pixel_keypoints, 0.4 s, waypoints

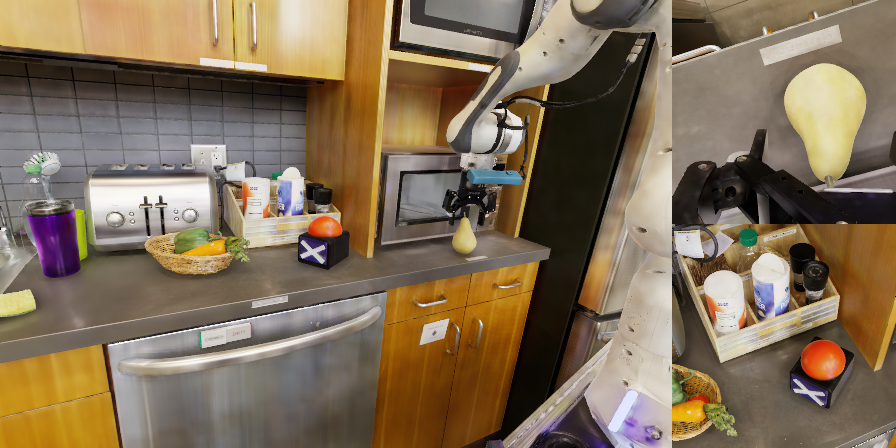R 381 3 1050, -5 94 33, -99 -1 -14, 87. Camera 367, 5 -96 -29

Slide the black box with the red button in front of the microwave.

R640425408648492411614491411
